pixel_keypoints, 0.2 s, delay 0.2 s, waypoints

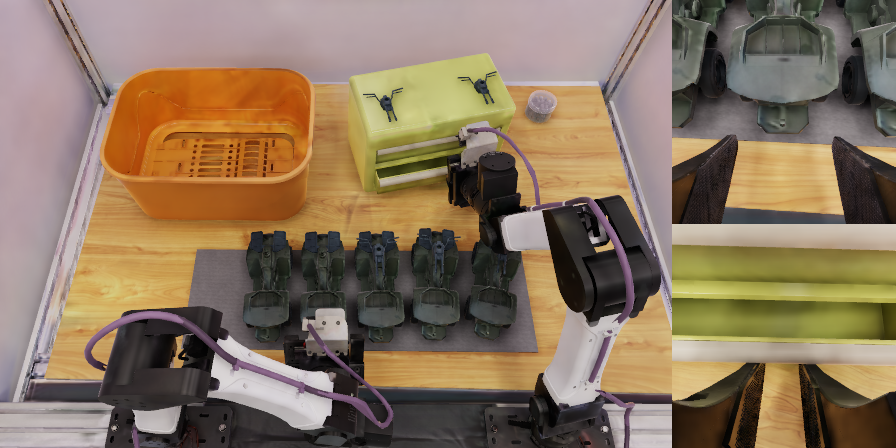R 240 -93 1117, -20 -55 81, 97 -21 10, 24. L -18 203 936, -2 -57 82, 100 -3 1, 68. Camera 969, -1 -51 -86

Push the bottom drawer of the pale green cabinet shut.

R642460503608412499626407498 L490772500517680500462682500
